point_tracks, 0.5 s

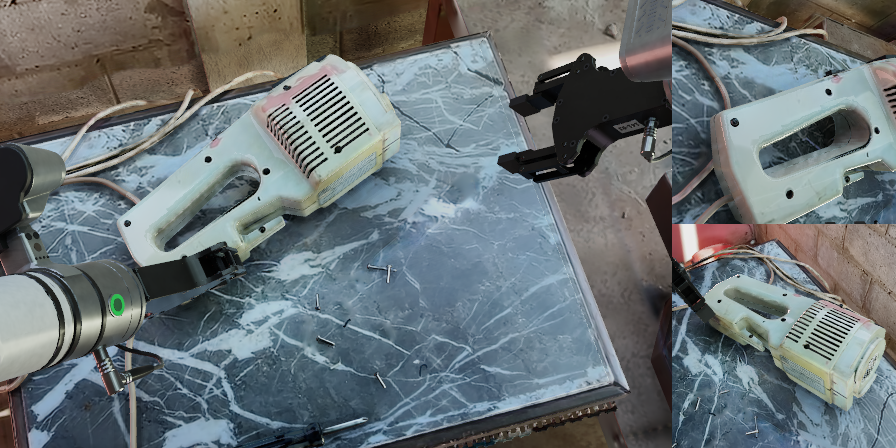R 143 -70 716, -59 15 79, 24 -90 36, 45. L -89 38 747, 40 -8 91, 81 -43 -39, 15. Camera 790, 0 -38 -93
0: (661.2, 90.4, 0.621)
1: (516.7, 170.3, 0.704)
2: (531.6, 95.6, 0.728)
10: (132.1, 294.1, 0.637)
11: (240.1, 263.0, 0.740)
12: (206.2, 281.4, 0.753)

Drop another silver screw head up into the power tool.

0: (661.1, 90.9, 0.621)
1: (516.5, 171.0, 0.704)
2: (531.6, 95.6, 0.728)
10: (205.2, 282.3, 0.635)
11: (278.9, 276.9, 0.749)
12: (246.0, 305.5, 0.753)
